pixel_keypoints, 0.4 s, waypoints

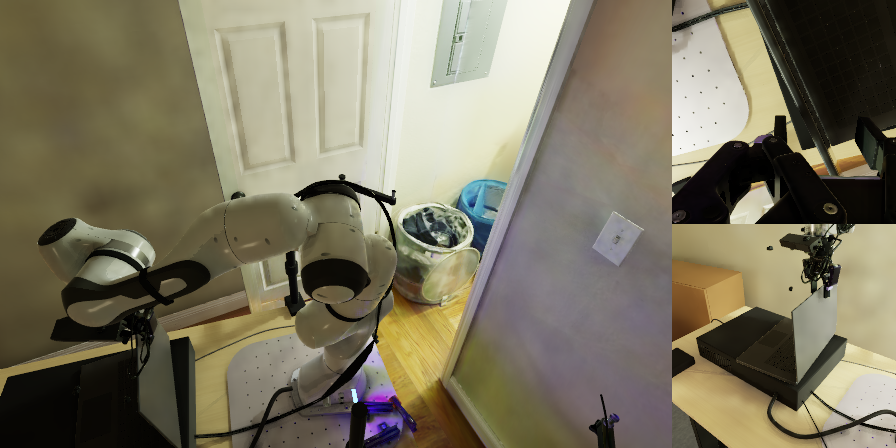R -462 267 906, 8 74 67, -100 2 9, 51. Camera 1000, 0 -76 -65

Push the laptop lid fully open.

R283640502321686498295688497
